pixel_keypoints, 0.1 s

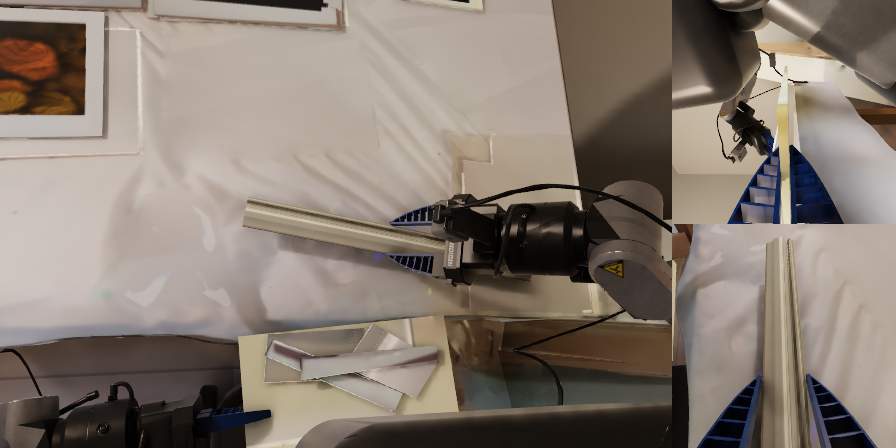R 91 23 704, -82 2 58, 15 -96 25, 44. L -99 245 633, 97 -10 20, -17 22 96, 7. Camera 703, 18 -22 -96

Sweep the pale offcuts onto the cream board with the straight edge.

R663497514580500524583481509 L324819490418774491419777501
